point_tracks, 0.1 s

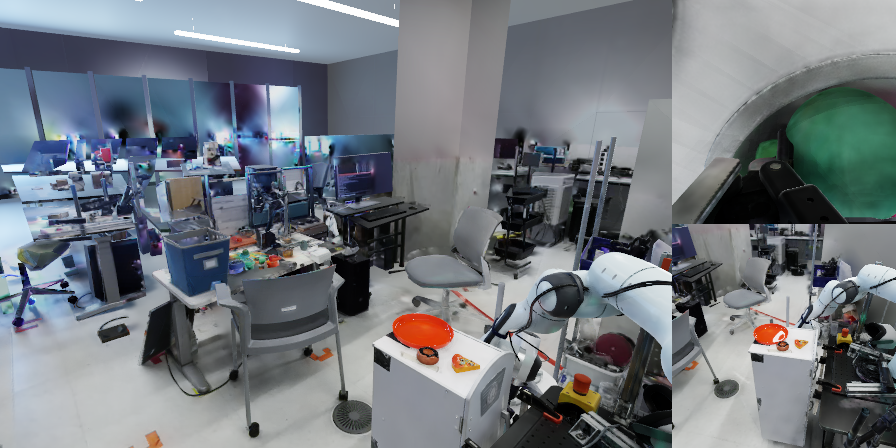R 548 682 1279, -26 94 22, -7 21 -98, 55. Camera 626, 0 -96 -27
0: (505.2, 390.2, 1.253)
1: (489.3, 411.6, 1.315)
2: (496.8, 427.3, 1.242)

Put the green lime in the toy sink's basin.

0: (504.6, 390.4, 1.256)
1: (490.5, 415.3, 1.301)
2: (493.9, 422.7, 1.267)
